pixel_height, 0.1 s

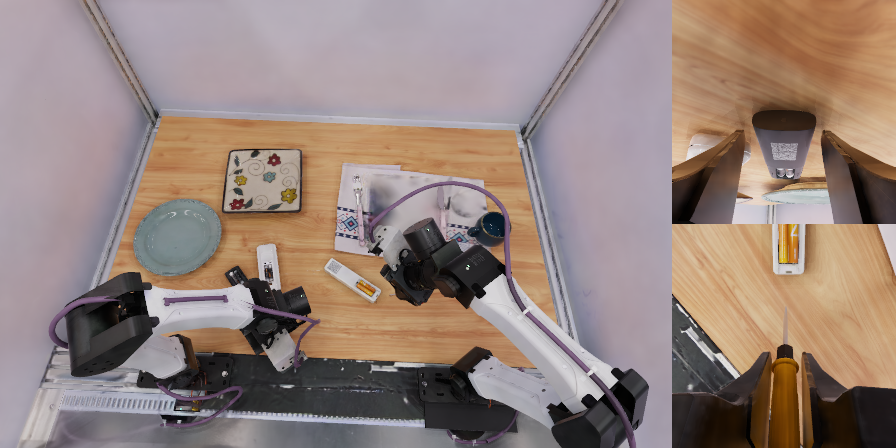R 150 788 265, -39 89 25, 58 2 81, 18. L -168 920 254, -11 98 15, -80 0 -59, 56. Camera 937, 1 88 47, 100 -1 0

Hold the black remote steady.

R403290150500500500482 L259312015500499501499
